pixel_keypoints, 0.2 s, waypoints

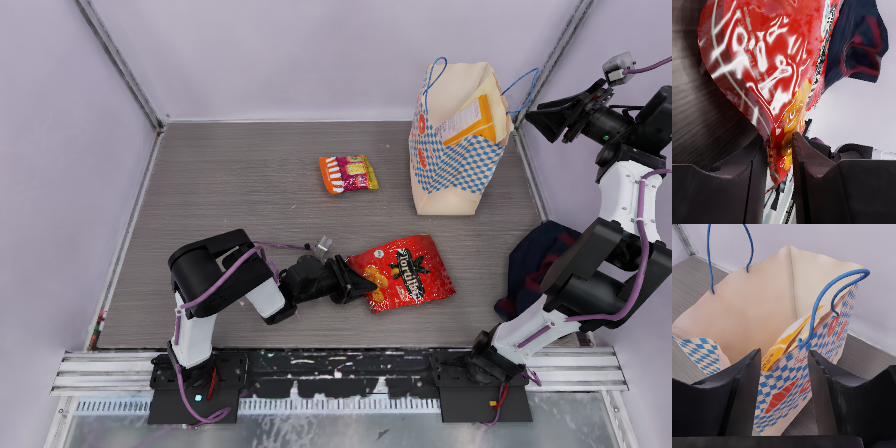R 409 -228 727, -66 -63 41, 75 -54 38, 40. L 80 150 868, 86 -14 50, 33 -60 -73, 17. Camera 855, -1 -50 -87

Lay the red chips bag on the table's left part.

R758379500692342499710322502 L488612502534590505529599498
